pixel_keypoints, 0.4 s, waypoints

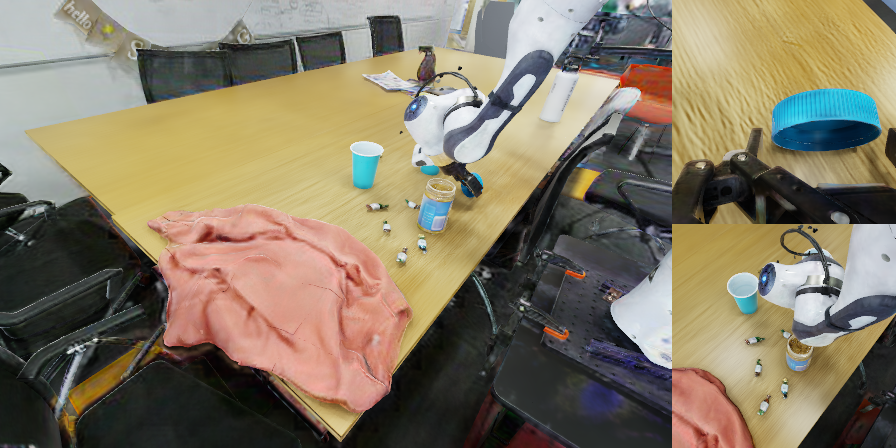R 393 -110 1010, 62 45 64, 34 58 -74, 88. Camera 533, 5 -80 -60

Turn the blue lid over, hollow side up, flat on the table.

R618411502624432499645458505
